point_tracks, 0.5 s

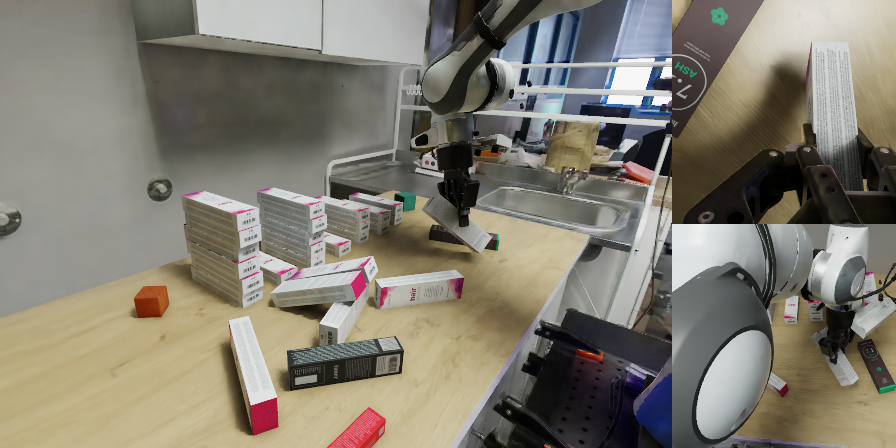R 277 -8 803, 13 98 12, 19 10 -98, 29. Camera 365, 2 -94 -35
0: (455.4, 166.6, 0.788)
1: (454.2, 219.5, 0.827)
2: (465.8, 221.5, 0.779)

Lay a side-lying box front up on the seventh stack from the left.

0: (474.7, 165.6, 0.781)
1: (449.9, 213.0, 0.765)
2: (458.8, 214.7, 0.751)
